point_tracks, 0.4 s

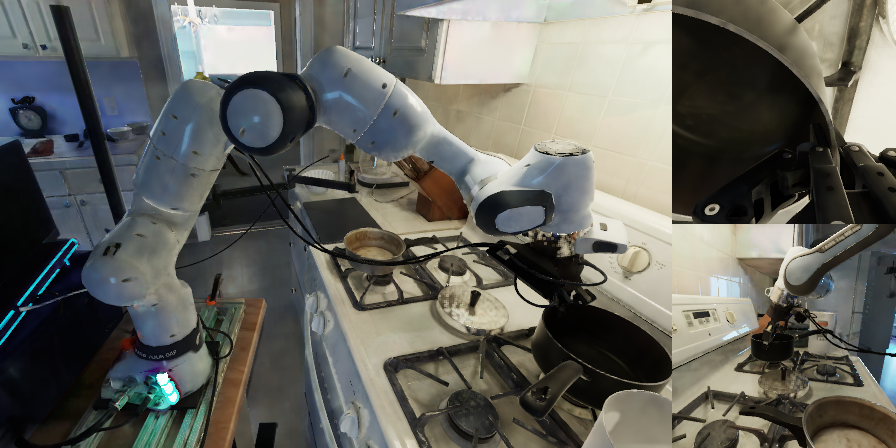R 436 168 648, 31 82 48, -28 -40 87, 7. Camera 532, 1 -88 -47
0: (558.2, 262.9, 0.591)
1: (563.4, 313.9, 0.637)
2: (551.6, 305.4, 0.660)

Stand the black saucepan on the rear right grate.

0: (558.6, 263.6, 0.590)
1: (563.2, 313.3, 0.639)
2: (554.4, 306.9, 0.656)
